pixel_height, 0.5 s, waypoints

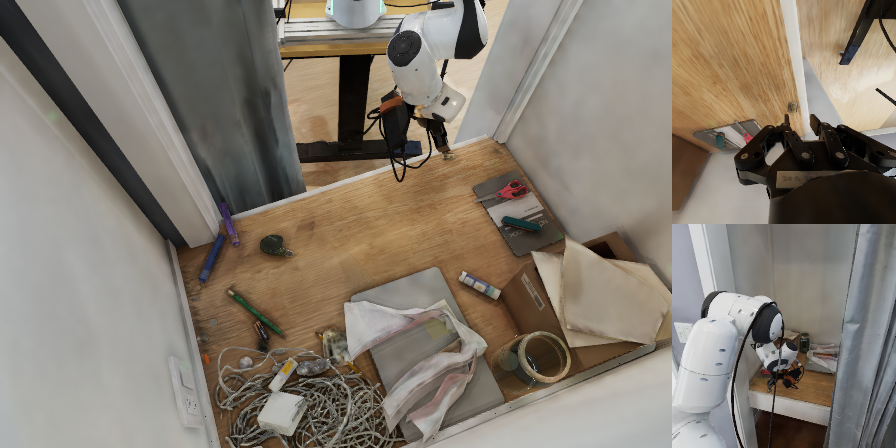R 267 928 702, 42 91 5, -9 -1 100, 42. Camera 993, 0 89 45, 100 0 0

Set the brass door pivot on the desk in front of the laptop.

R444146051500500500487
